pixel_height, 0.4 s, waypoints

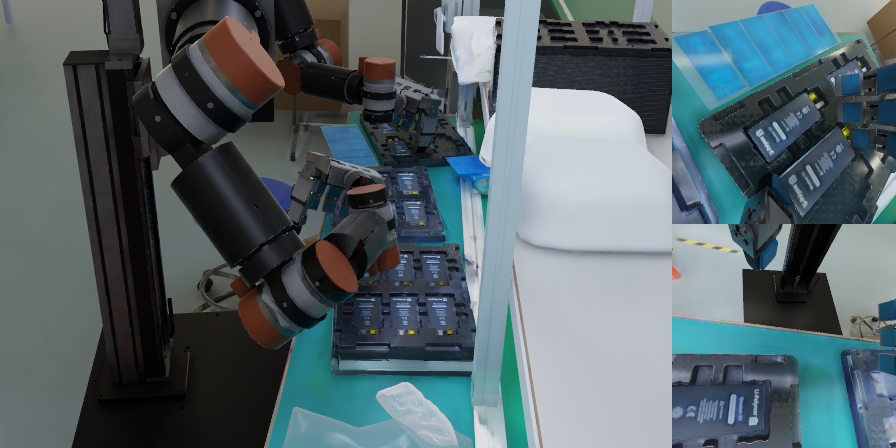R -50 777 1461, -35 91 -21, -45 -36 -82, 137, tips -101 -34 149, -160 -196 130, -132 -216 127, -102 -232 126. L 195 823 1999, -17 98 6, -14 -8 99, 81, tips -102 49 144, -128 160 144, -89 159 142, -58 168 137. Base. Camera 872, 0 47 88, 100 0 0

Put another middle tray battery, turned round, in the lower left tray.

R310224095500500500502t499499500i500500500m500500500r500501500 L416139047500489501498t500500500i500499500m500500500r500500500 B500500499
